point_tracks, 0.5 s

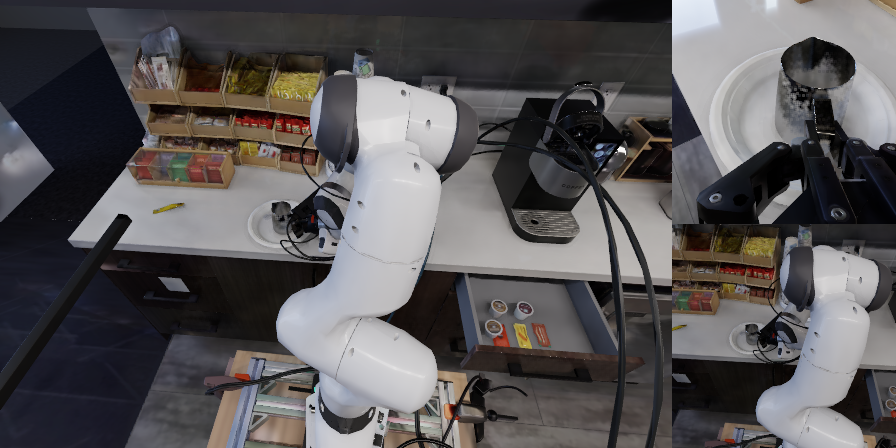R -130 -8 1062, -66 -3 75, 62 -59 53, 15. Camera 852, 0 -67 -74
0: (318.9, 222.5, 0.972)
1: (291.7, 224.9, 1.053)
2: (299.2, 218.5, 1.071)

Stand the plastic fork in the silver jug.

0: (318.6, 223.0, 0.972)
1: (288.6, 227.4, 1.046)
2: (301.3, 216.6, 1.077)
